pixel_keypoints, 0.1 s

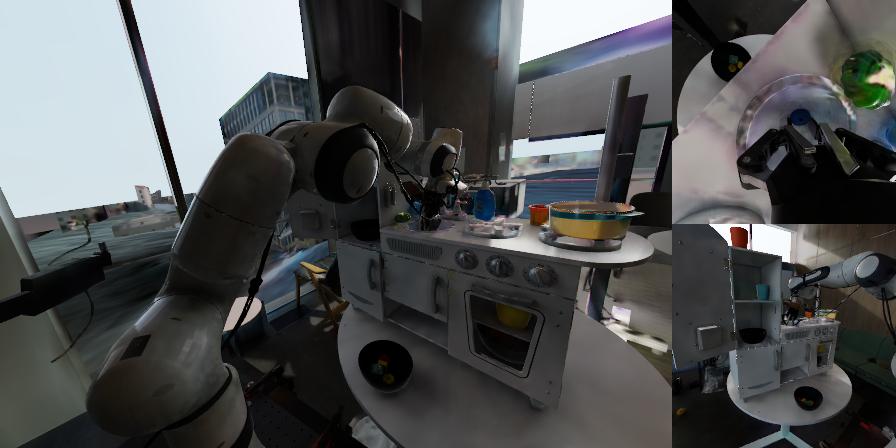R 315 36 802, -2 90 44, 4 -43 90, 35. Camera 681, -11 -96 -24

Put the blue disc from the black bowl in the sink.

R595450485591506477585493494
